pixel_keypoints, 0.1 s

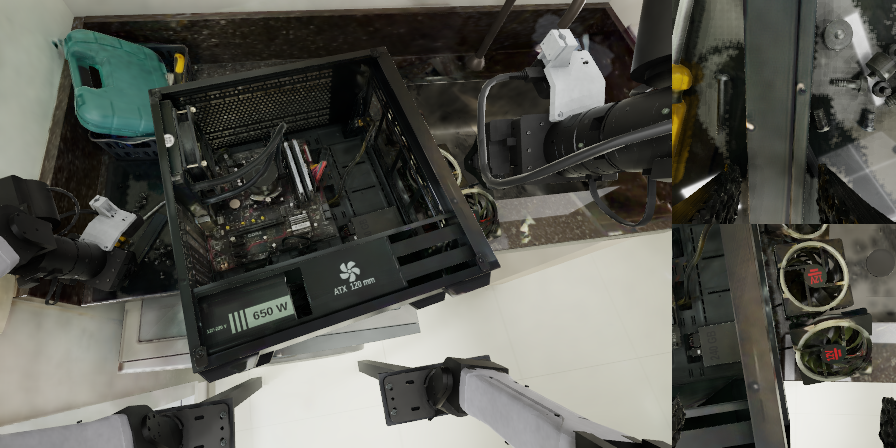R 210 -79 387, -15 -7 99, 98 -10 14, 94. L -388 79 578, -1 23 97, 95 31 -7, 40. Camera 613, 7 -37 -93

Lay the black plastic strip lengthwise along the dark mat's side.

R765377500 L239552503303572503277557502
